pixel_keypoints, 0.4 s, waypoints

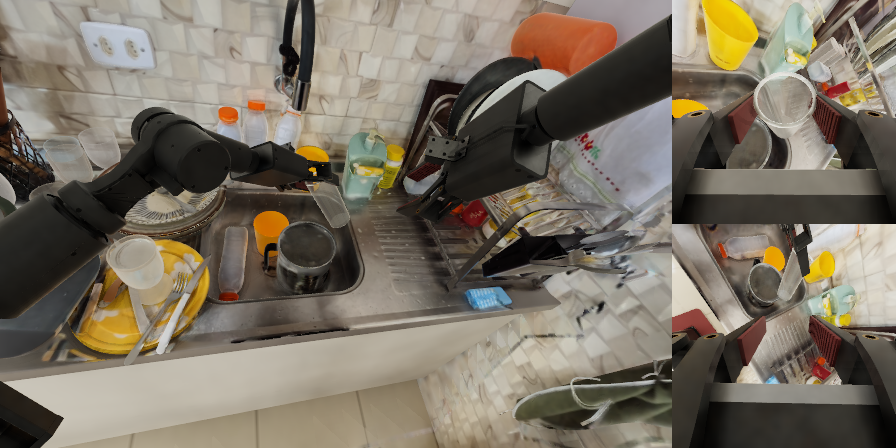R 121 -50 482, -30 18 94, 32 -91 28, 56. L -30 -90 661, 48 4 88, 87 -14 -47, 58. Camera 721, 21 -65 -73

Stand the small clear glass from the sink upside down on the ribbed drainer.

R574439570518498543536422546 L425429450486424416469457425
